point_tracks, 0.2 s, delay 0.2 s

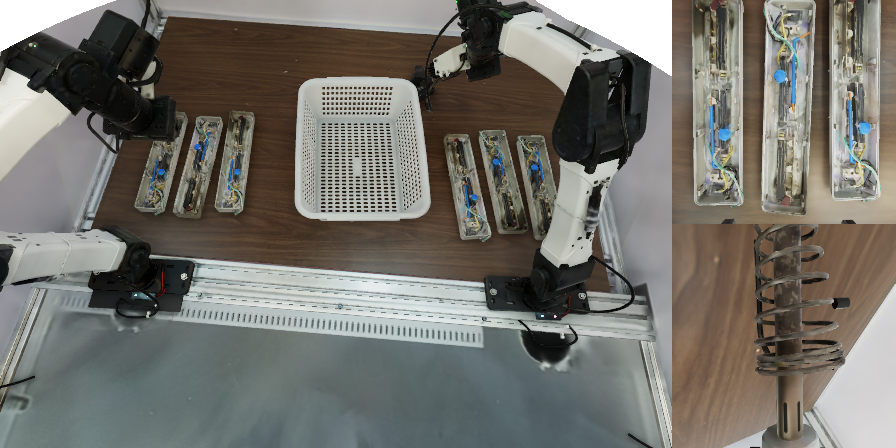R 328 -371 883, 32 -17 93, -20 -97 -11, 23. L -311 -167 690, 0 4 100, 100 5 0, 44. Camera 776, 1 -40 -92
0: (481.5, 48.1, 0.771)
1: (481.1, 71.1, 0.885)
2: (478.0, 52.0, 0.881)
10: (125.1, 107.2, 0.570)
11: (179.5, 131.0, 0.690)
12: (143.6, 129.3, 0.690)

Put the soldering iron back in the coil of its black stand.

0: (477.4, 51.0, 0.779)
1: (474.8, 69.3, 0.894)
2: (473.5, 60.5, 0.892)
10: (125.1, 107.3, 0.570)
11: (179.4, 131.0, 0.690)
12: (143.6, 129.3, 0.690)
